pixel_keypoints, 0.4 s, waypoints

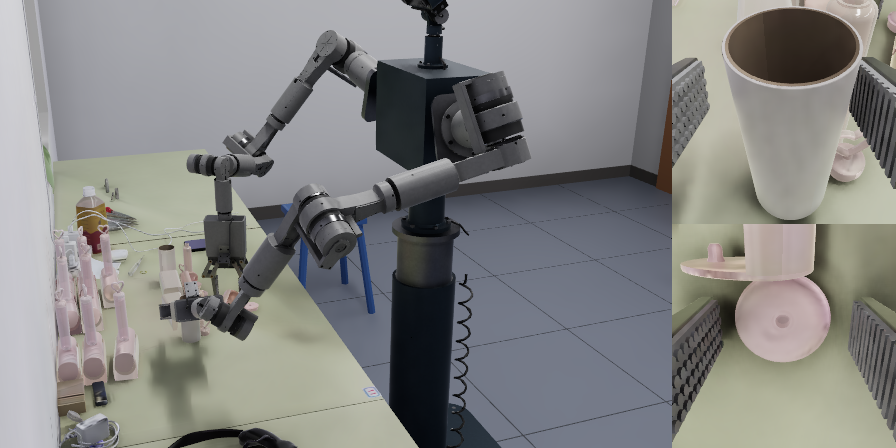R -265 170 1948, 0 94 35, -100 -1 3, 53. L -328 186 1738, -31 10 95, 94 -10 31, 59. Base. Camera 846, 0 -94 -34

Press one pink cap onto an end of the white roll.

R391536500409604500377603500 L363628500374624501335632500 B500500500
